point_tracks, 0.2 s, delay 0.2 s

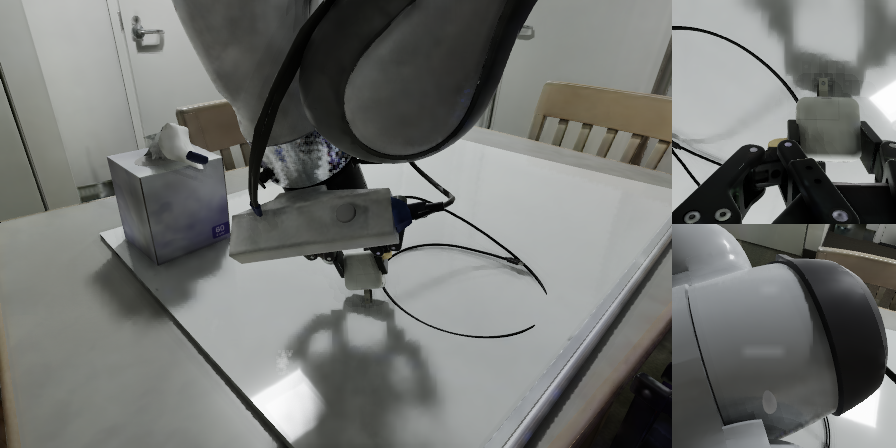R 32 48 490, 32 66 69, -94 12 32, 45. Camera 318, 2 -89 -46
0: (329.3, 193.3, 0.408)
1: (389.9, 262.4, 0.480)
2: (336.7, 267.6, 0.501)

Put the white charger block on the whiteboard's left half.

0: (315.1, 184.1, 0.415)
1: (362.9, 250.3, 0.497)
2: (342.8, 252.1, 0.506)
